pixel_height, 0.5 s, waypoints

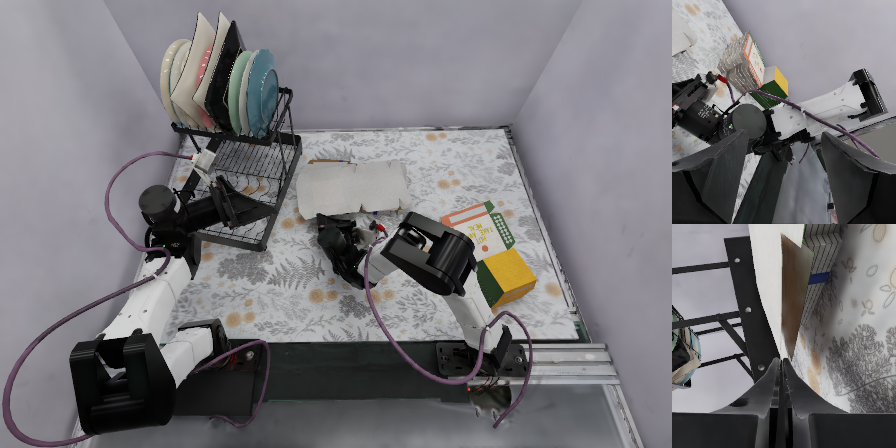R -56 800 505, -13 29 95, 4 96 -28, 1. L -149 570 384, 92 -3 40, 19 -84 -51, 59. Camera 849, -2 86 52, 100 2 0

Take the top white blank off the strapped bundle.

R320195130500500500499 L269208279500500500499
